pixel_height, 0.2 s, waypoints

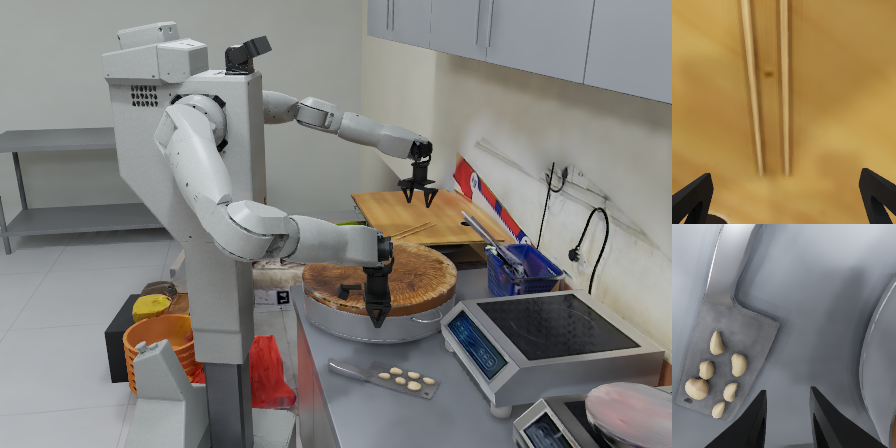R 109 805 1446, 1 100 0, 0 0 100, 27. L 320 734 2254, -1 100 -3, -68 2 73, 89. Camera 935, 0 34 94, 100 0 0

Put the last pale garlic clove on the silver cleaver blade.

R374309149500491500501 L419203201500500500501
